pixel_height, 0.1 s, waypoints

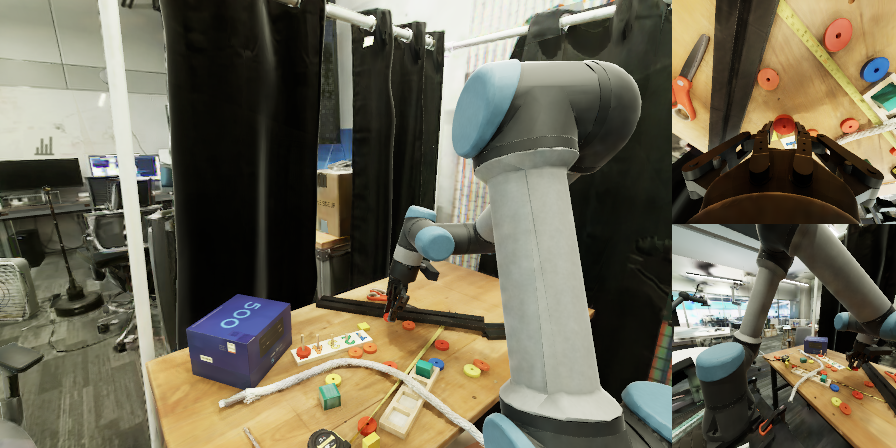R 146 470 833, -26 97 -2, 7 -1 -100, 33. Camera 541, 0 25 97, 100 2 0

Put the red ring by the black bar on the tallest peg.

R391311074501500500492
